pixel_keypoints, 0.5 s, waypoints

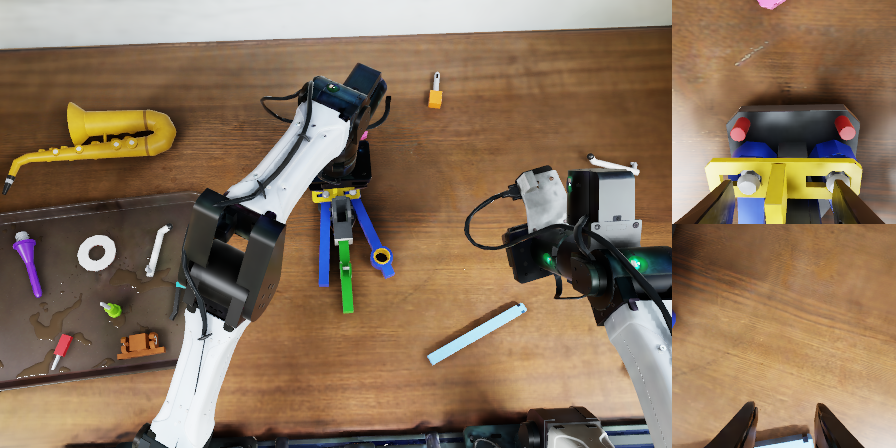R 250 20 761, -15 -12 98, 95 -28 11, 28. L 1 -65 920, -1 33 95, 100 -7 3, 46. Camera 890, 0 -36 -93

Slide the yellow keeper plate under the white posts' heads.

R728545500666528500695516500 L512394505530443504488447503
